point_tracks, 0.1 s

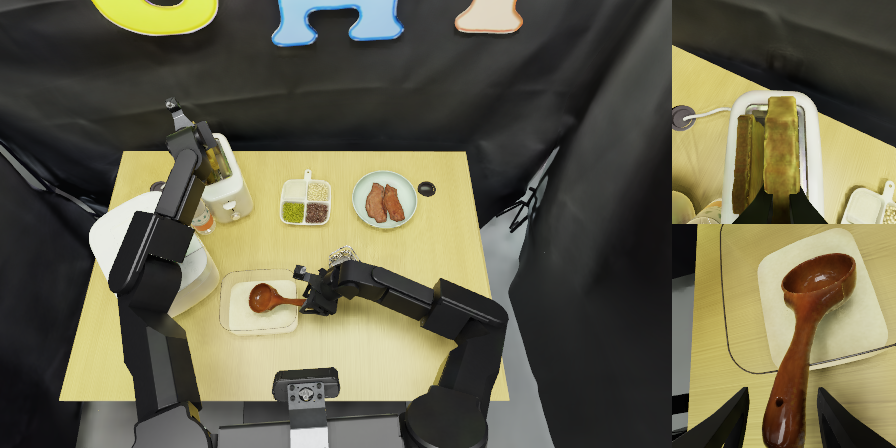R -78 201 1017, -67 46 59, 11 -72 69, 44. L -362 -221 1047, -17 -25 95, 91 -41 5, 6. Camera 1149, 0 -42 -91
0: (337.1, 285.5, 0.947)
1: (303.4, 313.7, 0.995)
2: (307.6, 292.4, 1.039)
10: (189.6, 142.0, 0.933)
11: (202.4, 137.7, 1.048)
12: (193.3, 141.6, 1.047)

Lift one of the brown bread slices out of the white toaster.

0: (336.8, 286.8, 0.950)
1: (303.2, 315.7, 0.996)
2: (307.6, 293.2, 1.043)
10: (189.6, 142.0, 0.933)
11: (202.2, 137.8, 1.048)
12: (193.5, 141.6, 1.047)
